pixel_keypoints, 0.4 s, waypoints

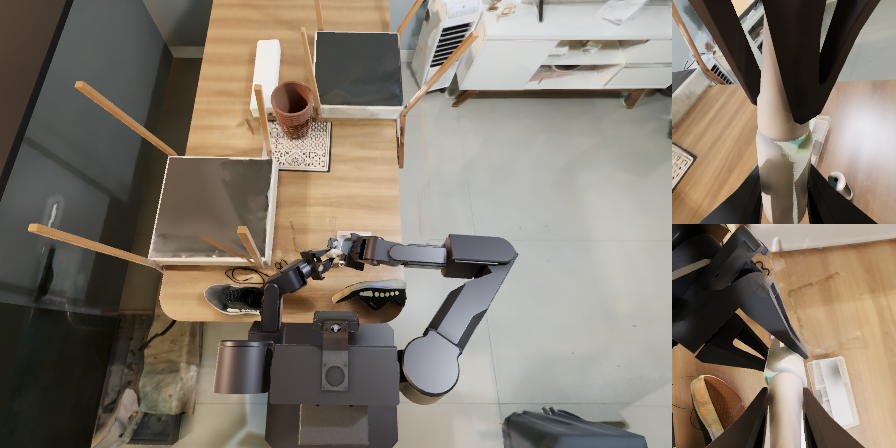R 16 91 1095, -54 10 84, 21 -95 25, 23. L -15 96 1149, 74 -43 53, 41 90 16, 26. Camera 1293, 1 -33 -94

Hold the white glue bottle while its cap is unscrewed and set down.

R528541499507550504504535494 L467570501497550501494536503
